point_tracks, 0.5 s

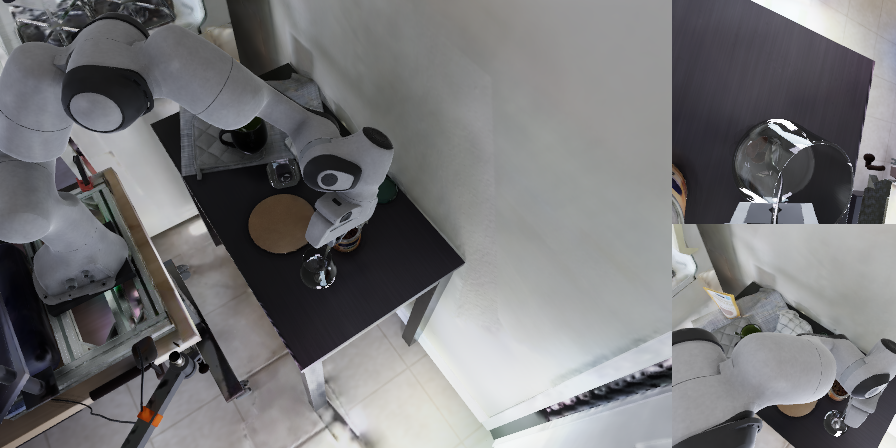R -4 36 1074, -30 71 63, -64 34 -69, 2. Camera 1097, 0 -50 -87
0: (351.2, 200.9, 0.998)
1: (337.5, 238.0, 1.081)
2: (331.3, 241.6, 1.066)

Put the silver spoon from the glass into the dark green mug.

0: (326.5, 197.3, 0.908)
1: (324.7, 230.2, 1.009)
2: (318.1, 235.2, 1.000)
